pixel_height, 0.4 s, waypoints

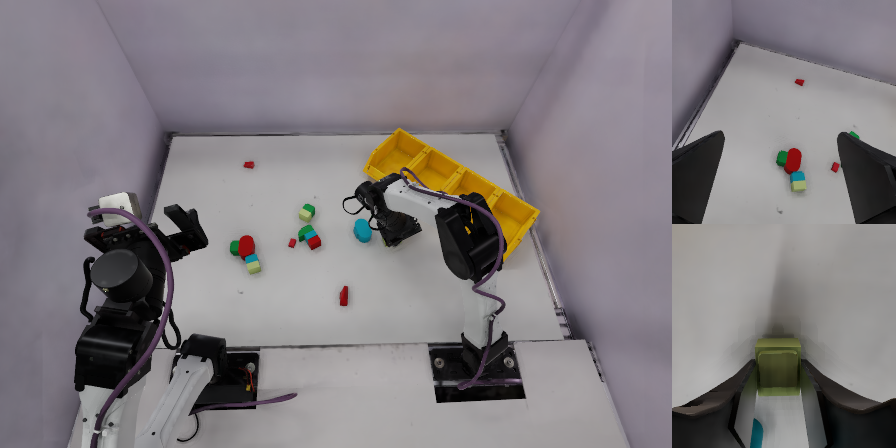R 176 910 505, 47 87 17, 30 3 -95, 31. L -297 563 343, -20 11 97, 96 -18 21, 95. Camera 931, 1 86 51, 100 -1 0

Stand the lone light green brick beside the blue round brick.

R395238019498501500469 L165220368
